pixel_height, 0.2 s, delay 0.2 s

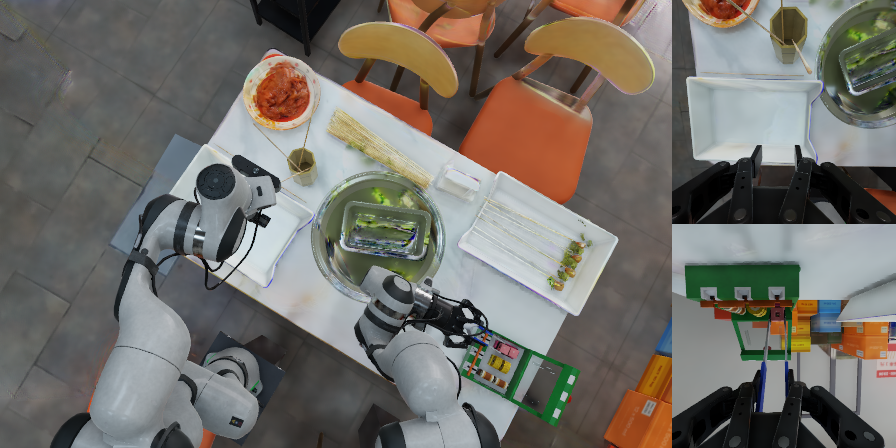R 384 1322 -116, 89 11 -44, 45 0 90, 36. L -220 1197 191, -1 100 0, 86 0 -52, 45. Camera 1475, 0 99 14, 100 0 0

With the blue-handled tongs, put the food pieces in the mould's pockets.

R482336137499501499498 L249214279500500500501
